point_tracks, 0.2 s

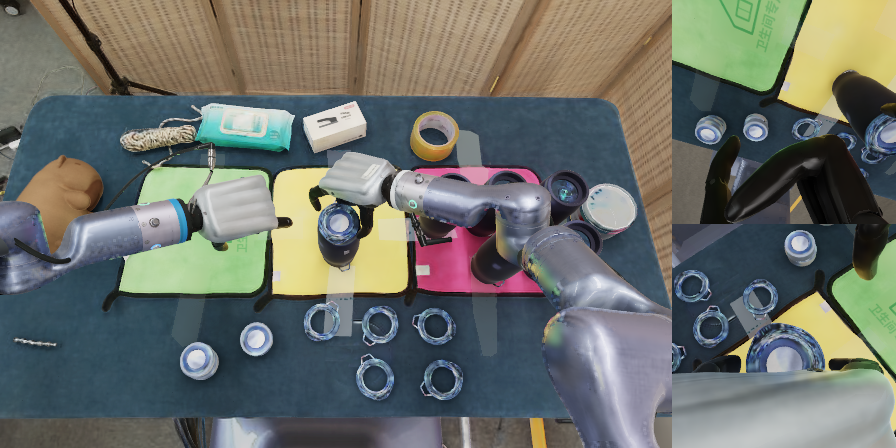R 8 -8 728, -24 68 69, -82 -52 24, 77, tips -10 84 131, -20 147 143, -27 81 91, -40 84 74, -56 80 64. L -131 14 683, 7 53 85, 93 -34 14, 87, tips 21 76 136, 32 149 144, 34 79 85, 49 83 74, 61 81 59. Camera 865, 0 -35 -94
0: (360.2, 163.5, 0.645)
1: (364.5, 234.4, 0.716)
2: (317.2, 204.4, 0.739)
3: (-0.010, 0.084, 0.131)
4: (-0.020, 0.147, 0.143)
5: (-0.027, 0.081, 0.091)
6: (-0.040, 0.084, 0.074)
7: (-0.056, 0.080, 0.064)
10: (232.5, 187.2, 0.582)
11: (285.2, 221.3, 0.690)
12: (220.6, 244.6, 0.676)
13: (0.021, 0.076, 0.136)
14: (0.032, 0.149, 0.144)
15: (0.034, 0.079, 0.085)
16: (0.049, 0.083, 0.074)
17: (0.061, 0.081, 0.059)

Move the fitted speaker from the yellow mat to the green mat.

0: (360.3, 162.0, 0.640)
1: (366.6, 234.7, 0.711)
2: (315.4, 202.3, 0.735)
3: (-0.010, 0.085, 0.131)
4: (-0.020, 0.146, 0.143)
10: (232.5, 187.2, 0.582)
11: (287.3, 220.5, 0.691)
12: (218.7, 245.3, 0.675)
14: (0.033, 0.148, 0.144)
